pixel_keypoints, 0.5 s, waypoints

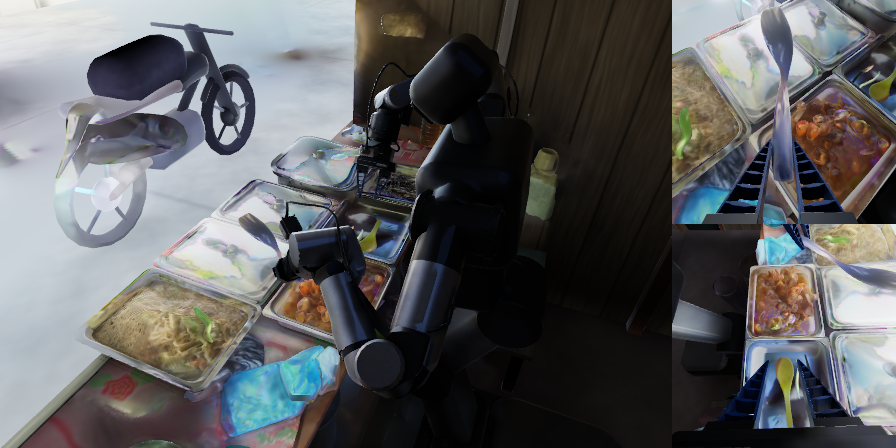R 92 -83 1340, -23 97 4, -92 -23 33, 40. L -104 122 1142, -32 27 91, 87 -28 39, 26. Camera 926, 0 -82 -58

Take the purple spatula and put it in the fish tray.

R541396500543461499521453501 L490524567497537559489536576
